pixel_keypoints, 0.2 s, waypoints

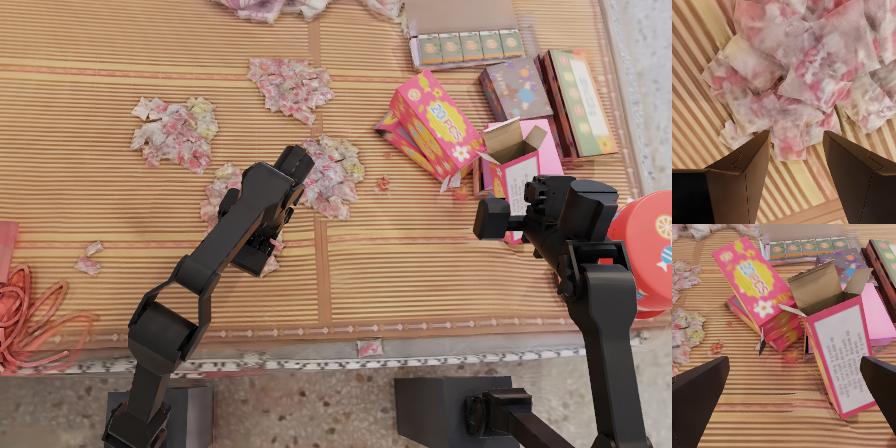R 295 -42 845, -12 -50 86, 99 -1 13, 86. L -132 24 994, -14 32 94, 41 -84 35, 35. Camera 1012, 12 -28 -95

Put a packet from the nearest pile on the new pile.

R714519500649462500710462500 L433488505438503503426536505
